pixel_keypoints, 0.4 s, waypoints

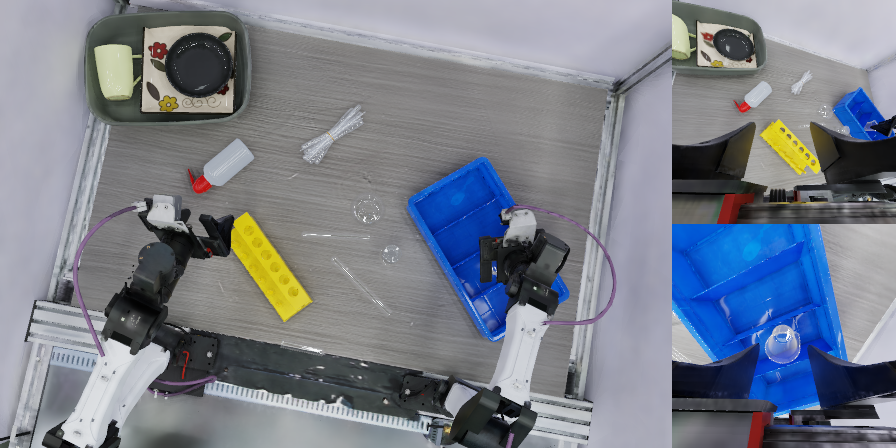R 351 72 1439, -7 -40 92, 99 -13 2, 77. L -240 -15 1265, 29 -79 54, 93 11 -34, 86. Camera 1526, 1 -12 -99

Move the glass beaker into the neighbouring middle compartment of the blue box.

R681595515642558514684550514 L344568500
